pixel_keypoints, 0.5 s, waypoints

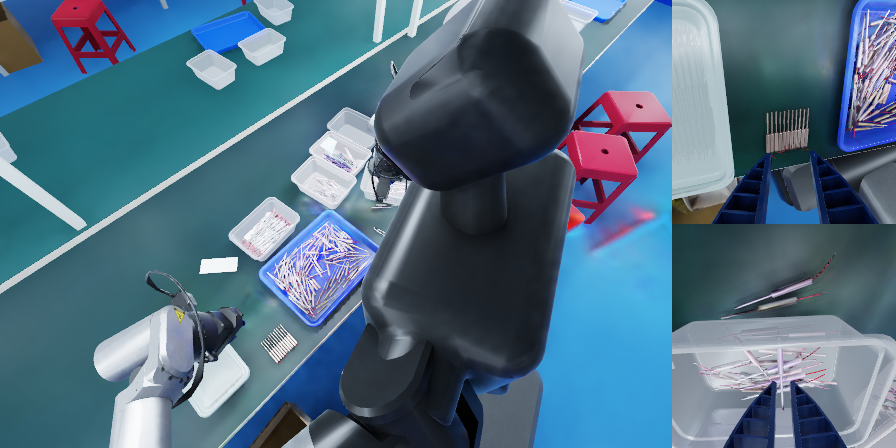R 163 -137 1057, 6 31 95, -96 -25 15, 10. L -226 246 743, 20 25 95, 59 -81 9, 29. Camera 917, 0 -50 -86

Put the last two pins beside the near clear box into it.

R552421409551444424544443421 L373666500410644500395675500
